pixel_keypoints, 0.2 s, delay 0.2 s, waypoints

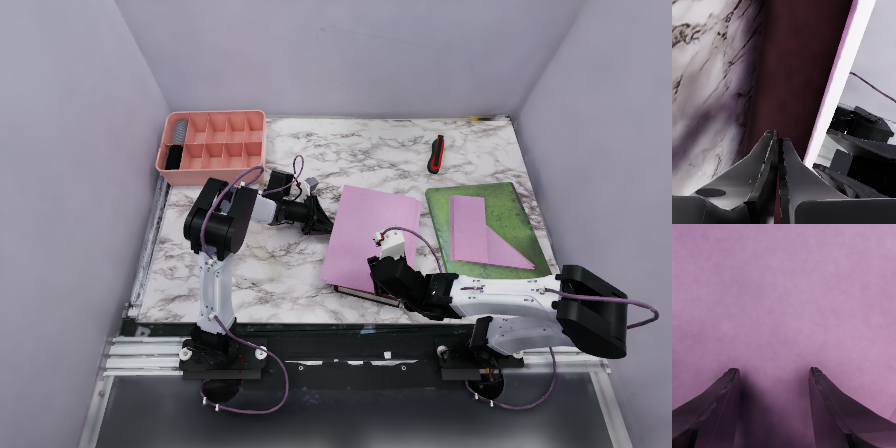R 111 115 941, -31 -37 88, 93 -33 19, 38. L -5 11 1035, 91 15 39, 41 -53 -74, 0. Camera 946, 1 -49 -87

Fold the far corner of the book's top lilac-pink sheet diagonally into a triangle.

R569611513538585517558571515 L459484452505488454500497461
